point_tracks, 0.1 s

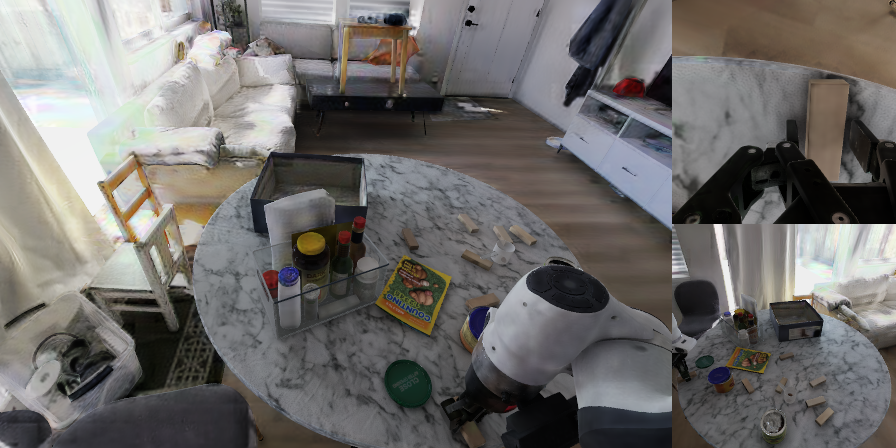R 219 330 551, -6 78 62, -94 17 -30, 44. Camera 604, 6 -78 -63
0: (490.9, 386.1, 0.476)
1: (481.0, 413.0, 0.560)
2: (449.9, 426.1, 0.541)

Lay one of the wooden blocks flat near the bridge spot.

0: (491.0, 387.3, 0.475)
1: (471.5, 417.7, 0.553)
2: (459.9, 422.7, 0.546)
